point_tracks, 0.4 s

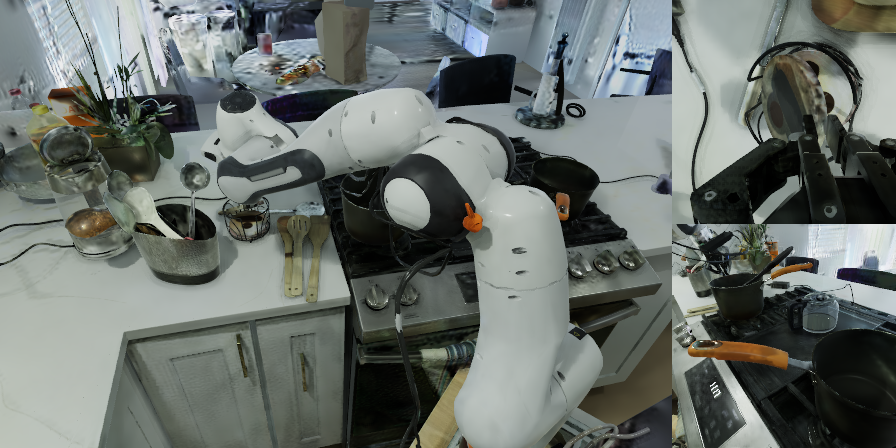R -228 -52 1093, -13 51 85, 36 82 -44, 11. Camera 758, 0 -78 -63
0: (243.8, 174.7, 0.991)
1: (244.6, 198.5, 1.100)
2: (248.0, 208.4, 1.086)

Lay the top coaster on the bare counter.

0: (241.4, 143.0, 0.915)
1: (241.1, 173.5, 1.021)
2: (243.7, 180.1, 1.013)
